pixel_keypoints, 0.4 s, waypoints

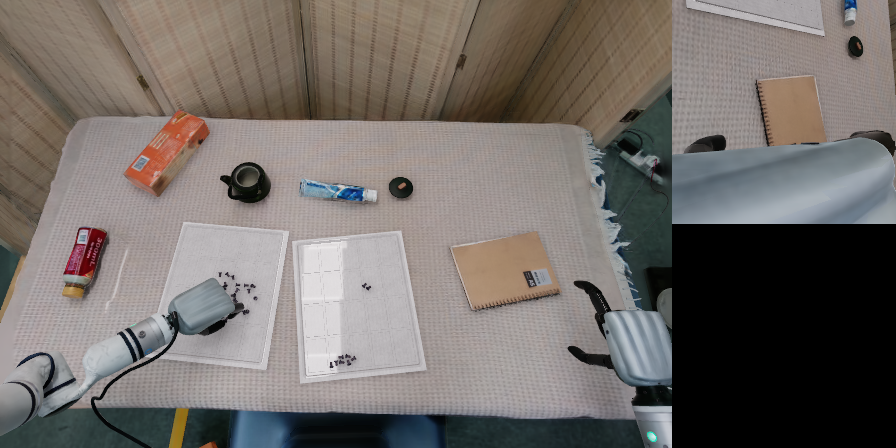R 413 161 666, -42 -11 90, 2 -99 -11, 103, tips -17 69 145, -20 159 147, -29 79 93, -42 84 75, -56 85 63. L -231 204 829, 26 58 77, 76 -62 21, 10, tips 5 99 111, 25 114 141, 24 81 82, 39 86 72, 57 83 68. Camera 875, -2 -42 -91

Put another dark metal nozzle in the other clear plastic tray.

Rm500500500 L390588454421621462412633463i500501500
